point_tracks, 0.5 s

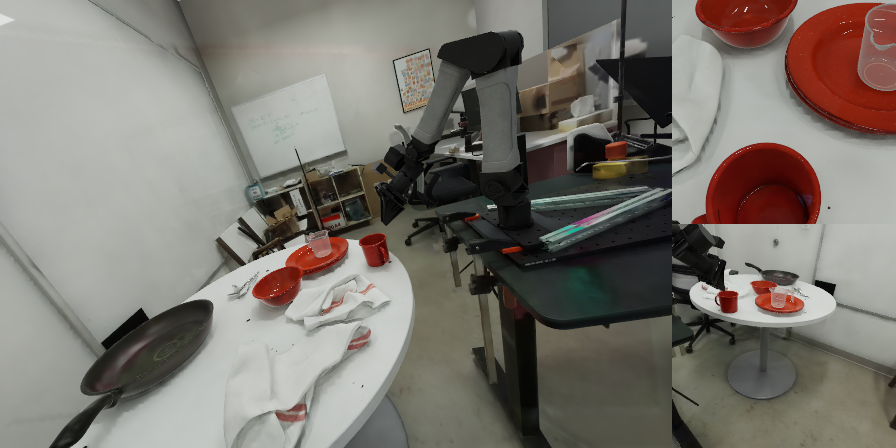R 162 -11 760, -63 76 18, -3 -26 97, 34. Camera 391, -30 -90 -30
0: (411.3, 191.7, 0.738)
1: (387.9, 222.8, 0.734)
2: (384.0, 218.7, 0.786)

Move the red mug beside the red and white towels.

0: (390.4, 203.7, 0.778)
1: (369.0, 233.5, 0.766)
2: (364.7, 228.9, 0.817)
